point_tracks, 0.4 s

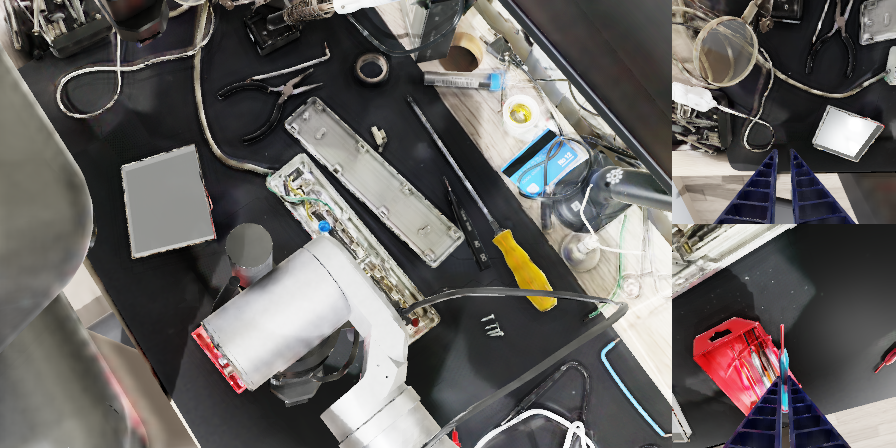R -57 145 888, -2 26 97, 24 94 -24, 8. L -217 -208 878, 0 25 97, 57 79 -21, 15. Camera 951, 0 -25 -97
0: (278.5, 342.5, 0.772)
1: (281.5, 342.4, 0.891)
2: (287.2, 367.0, 0.885)
10: (107.4, -26.0, 0.761)
11: (146.1, 46.4, 0.874)
12: (129.5, 22.7, 0.881)

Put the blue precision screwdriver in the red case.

0: (246.6, 313.1, 0.781)
1: (253.7, 320.6, 0.899)
2: (260.2, 337.1, 0.895)
10: (107.3, -26.1, 0.762)
11: (145.8, 45.8, 0.874)
12: (129.7, 22.9, 0.881)
